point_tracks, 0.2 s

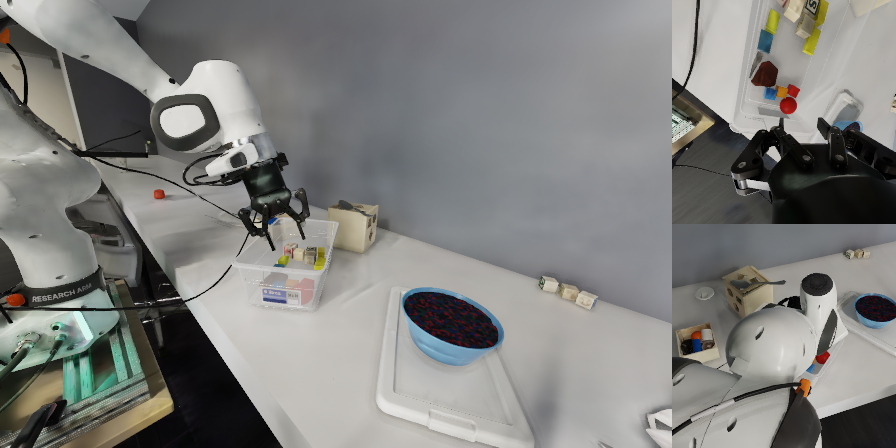R -103 37 551, 29 90 32, 93 -34 10, 63. Camera 370, 5 -95 -32
0: (266.7, 188.2, 0.513)
1: (269.4, 247.7, 0.547)
2: (306.1, 234.3, 0.555)

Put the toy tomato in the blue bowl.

0: (266.9, 195.3, 0.518)
1: (269.7, 254.1, 0.551)
2: (306.3, 240.9, 0.556)
